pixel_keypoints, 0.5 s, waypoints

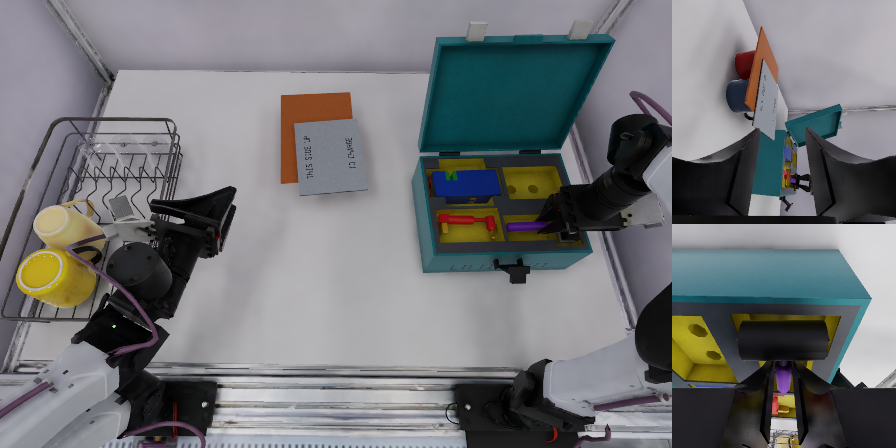R 379 3 697, 5 36 93, 1 93 -37, 16. L -175 -37 617, 17 -83 53, 23 -49 -84, 45. Camera 728, 0 -43 -90

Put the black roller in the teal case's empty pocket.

R738465536702504523704518530 L363565498390449500390479494
